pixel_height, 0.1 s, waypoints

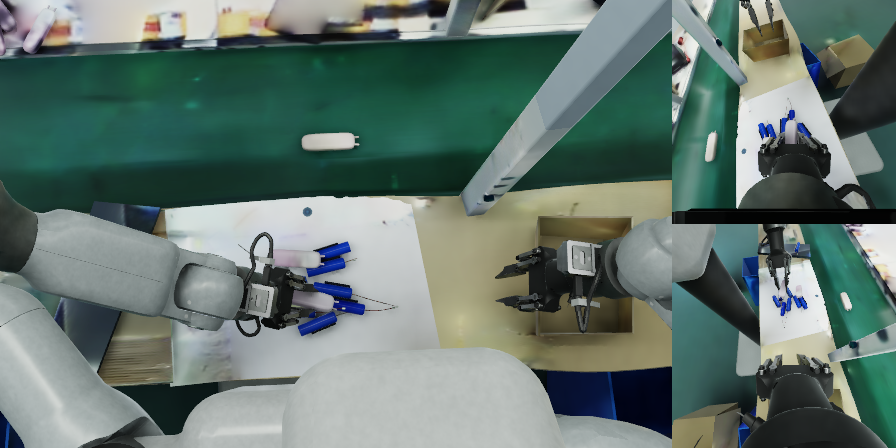R 253 1170 110, -43 90 -5, 3 6 100, 36. L -38 1255 99, 50 87 4, -15 13 -98, 30. Camera 1321, 0 98 18, 100 0 0

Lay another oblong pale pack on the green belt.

R479288133496496501501 L309289093501500500470
